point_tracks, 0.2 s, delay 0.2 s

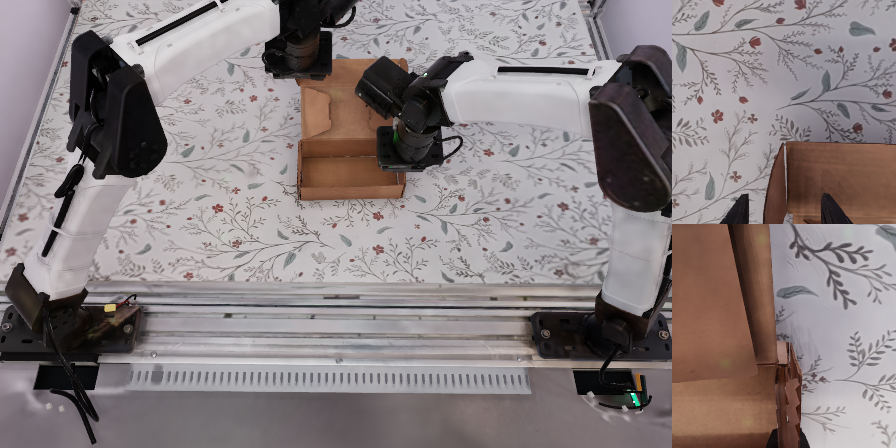R 114 -103 844, -2 23 97, 100 -2 3, 8. L -64 -261 820, -8 -1 100, 100 0 8, 40. Camera 750, 2 -45 -90
0: (413.9, 136.7, 0.727)
1: (393.6, 164.9, 0.843)
2: (409.8, 164.7, 0.844)
10: (298.9, 43.8, 0.701)
11: (316.0, 70.1, 0.823)
12: (280.6, 69.0, 0.818)

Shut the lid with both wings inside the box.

0: (413.9, 136.7, 0.727)
1: (393.8, 165.0, 0.843)
2: (409.6, 164.7, 0.844)
10: (299.7, 45.6, 0.708)
11: (317.0, 72.6, 0.830)
12: (281.8, 71.5, 0.826)
